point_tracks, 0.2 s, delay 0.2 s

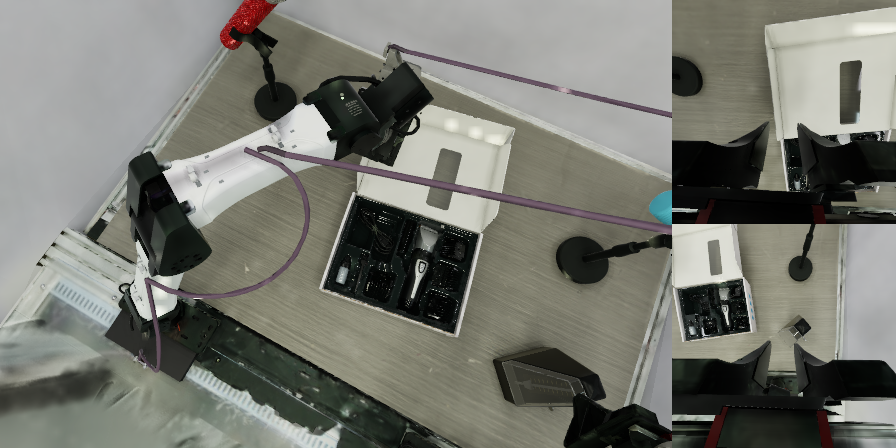R 321 230 441, 35 -49 80, 89 44 -12, 39. L 72 -148 679, 25 -28 93, 91 41 -12, 46. Camera 770, -1 -26 -97
0: (630.0, 527.8, 0.345)
1: (577.3, 401.3, 0.444)
2: (625.1, 426.1, 0.437)
10: (363.4, 150.5, 0.568)
11: (391.1, 151.4, 0.675)
12: (358.7, 138.0, 0.683)

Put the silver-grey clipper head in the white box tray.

0: (630.1, 527.7, 0.345)
1: (577.3, 401.1, 0.444)
2: (625.3, 426.1, 0.437)
10: (361.6, 151.8, 0.580)
11: (385.2, 151.2, 0.690)
12: (352.5, 140.7, 0.696)
